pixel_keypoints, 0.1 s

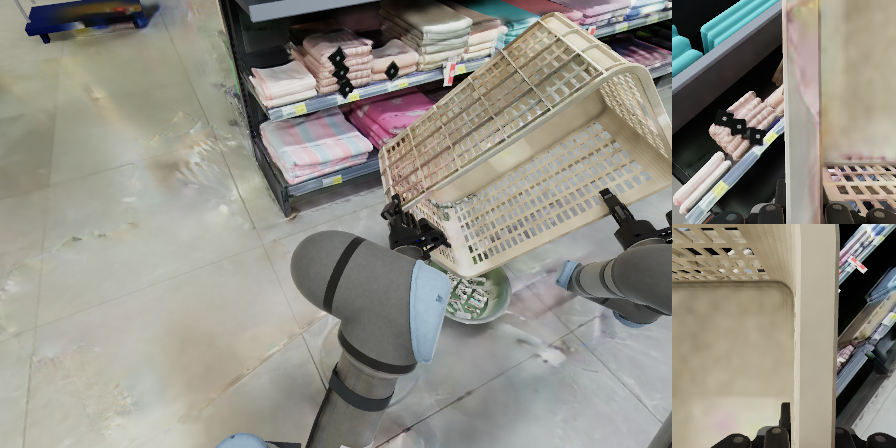R 715 -76 925, -2 -77 64, 73 43 54, 19. L 164 -62 922, 0 -78 62, 72 43 54, 21. Camera 1107, -1 -66 -75

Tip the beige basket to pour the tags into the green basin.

R799513501772456504774461493 L571521504569468495564463507
